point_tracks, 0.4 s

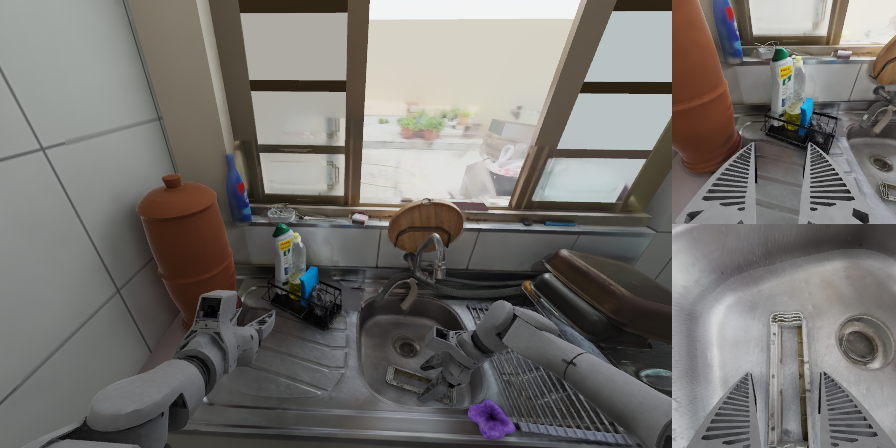R 254 458 783, -38 73 57, 34 -46 82, 85. L -178 203 603, 7 0 100, 100 4 -7, 65. Base. Camera 700, 0 -87 -50
0: (449.6, 364.4, 0.715)
1: (422.4, 400.5, 0.740)
2: (425.0, 366.2, 0.826)
10: (231.3, 337.5, 0.483)
11: (274.6, 316.5, 0.600)
12: (237.2, 313.9, 0.605)
base: (0.000, 0.000, 0.000)

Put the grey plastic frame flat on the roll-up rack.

0: (446.8, 366.7, 0.722)
1: (420.2, 402.4, 0.748)
2: (422.9, 368.1, 0.834)
10: (231.4, 337.4, 0.483)
11: (274.6, 316.4, 0.600)
12: (237.2, 313.9, 0.605)
base: (0.000, 0.000, -0.001)
